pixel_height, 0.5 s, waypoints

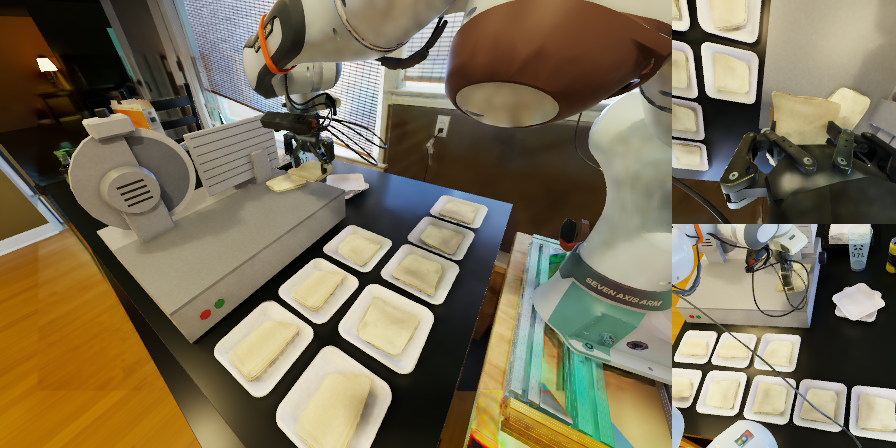R -84 295 656, -1 100 3, -89 -2 46, 84. Camera 473, -2 59 80, 100 4 0

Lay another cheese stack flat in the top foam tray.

R310166199497500499499
